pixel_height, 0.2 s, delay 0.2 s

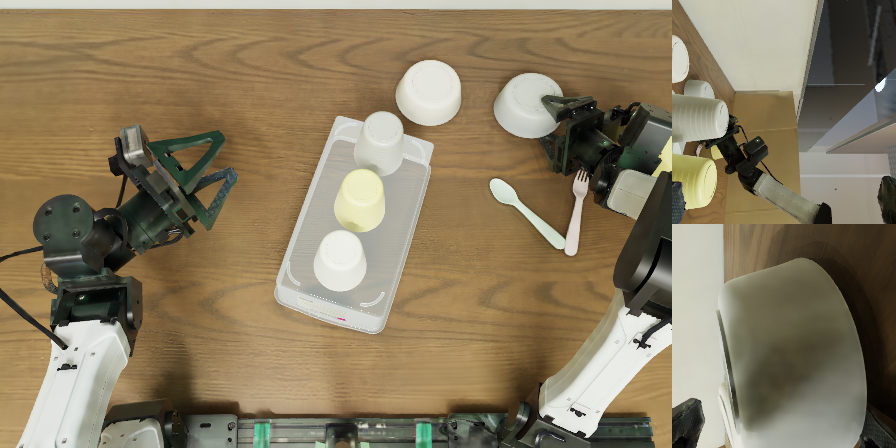R 365 843 474, -40 47 79, 20 88 -43, 72. L -131 610 287, 74 1 67, 0 -100 2, 92. Camera 889, 1 95 32, 100 -1 0

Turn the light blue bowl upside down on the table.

R552124049496500498500 L222160280500500500501
